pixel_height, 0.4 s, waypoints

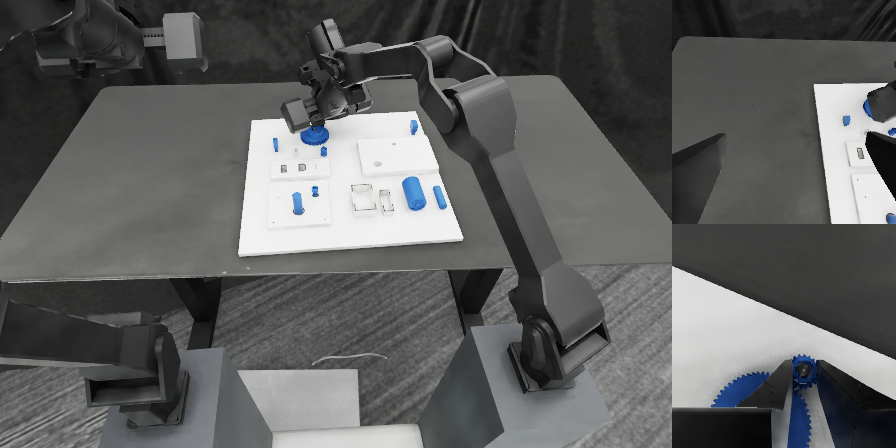R -43 501 736, -30 78 55, 87 0 49, 12. L -256 257 509, -5 66 75, 100 0 7, 86. Camera 533, -1 76 65, 100 1 0

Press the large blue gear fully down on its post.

R319118032500500500515 L150064277500500500500
